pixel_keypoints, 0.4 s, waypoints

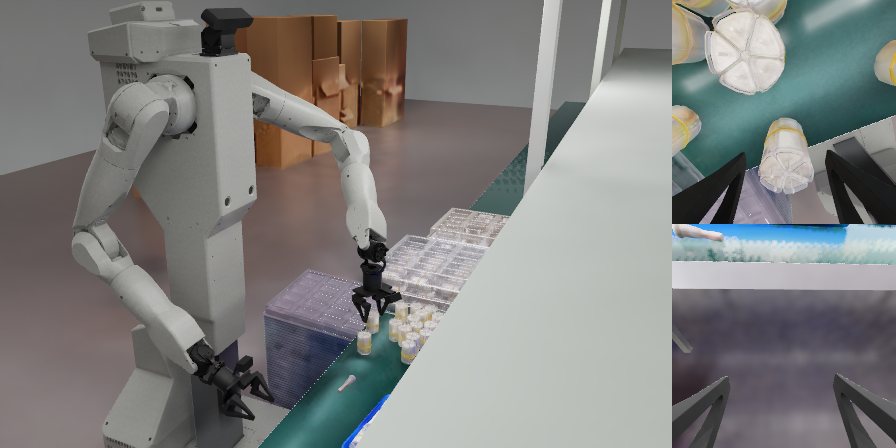R -197 479 1625, 81 52 -26, -46 30 -84, 90. L 111 276 1874, 3 95 30, -78 21 -59, 67. Base. Camera 955, 0 -94 -34

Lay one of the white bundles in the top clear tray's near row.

R390732500436757498414789502 L535585501530643508542636495 B500500500
